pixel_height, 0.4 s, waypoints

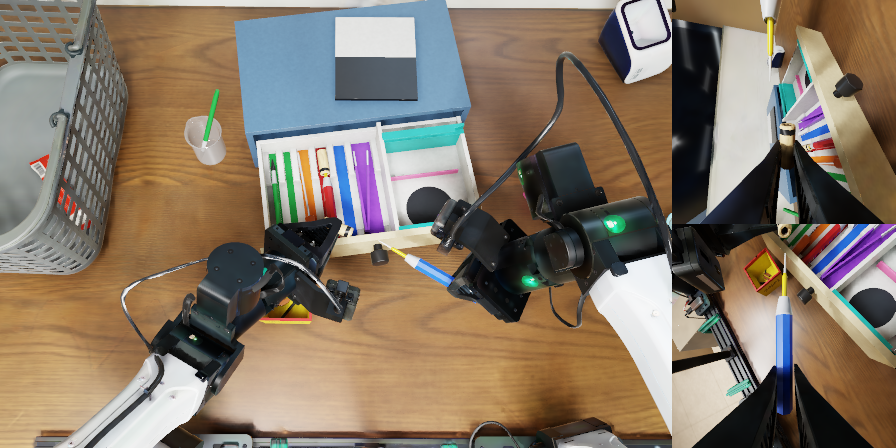R 152 709 172, -49 87 1, 48 26 84, 15. L -6 728 252, 66 32 69, -13 94 -31, 13. Camera 898, 0 94 33, 100 0 0

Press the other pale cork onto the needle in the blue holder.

R460286188500500500485 L340228189508509498487
